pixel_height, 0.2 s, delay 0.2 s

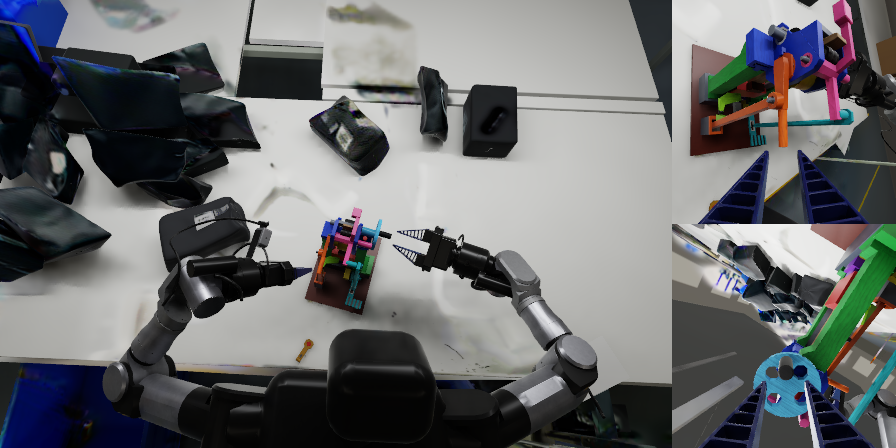R 188 1065 389, -90 17 40, -27 51 -82, 37. L -59 1008 288, 73 59 34, 67 -70 -23, 30. Camera 1298, 2 93 38, 100 -2 0

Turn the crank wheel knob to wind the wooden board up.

R391237231500500500501 L305269290500500500501
